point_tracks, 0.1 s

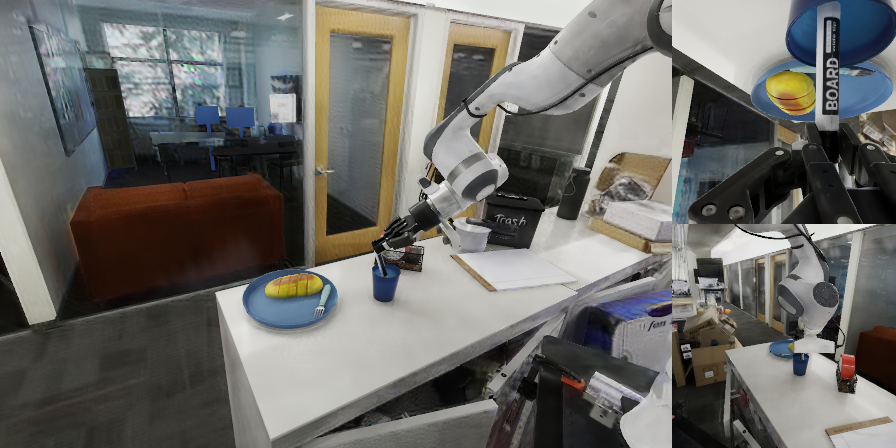R 110 58 870, -79 57 23, 1 39 -92, 16. Camera 541, 3 -92 -39
0: (417.9, 219.8, 0.842)
1: (377.9, 243.5, 0.886)
2: (379.7, 249.7, 0.853)

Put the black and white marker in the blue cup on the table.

0: (420.9, 229.3, 0.845)
1: (380.5, 253.1, 0.881)
2: (381.7, 256.8, 0.862)
